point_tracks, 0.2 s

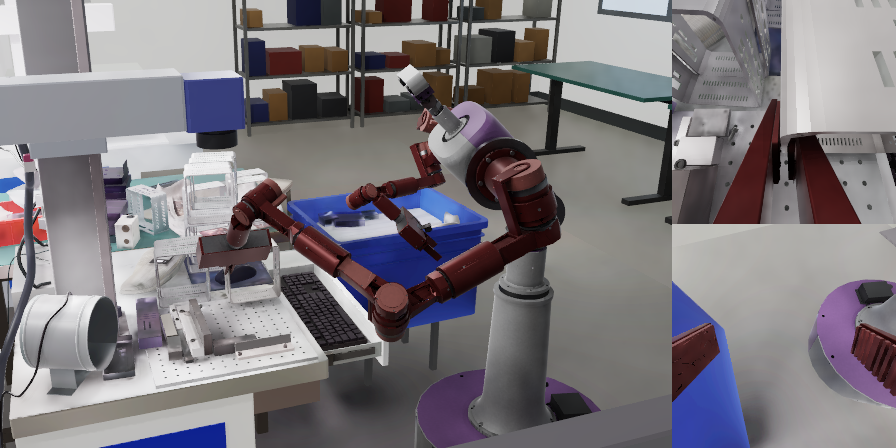R 321 85 2461, 73 63 28, 2 38 -92, 92. L -262 108 1831, -24 43 87, 94 -12 32, 3. Base. Camera 841, 0 -94 -34
0: (408.9, 226.8, 2.428)
1: (432.2, 243.1, 2.512)
2: (437.1, 257.2, 2.409)
10: (233.8, 248.2, 1.727)
11: (232.5, 267.7, 1.835)
12: (223.2, 269.0, 1.828)
base: (0.000, 0.000, 0.000)

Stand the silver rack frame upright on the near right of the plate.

10: (234.1, 249.7, 1.728)
11: (232.3, 269.7, 1.835)
12: (224.2, 270.8, 1.829)
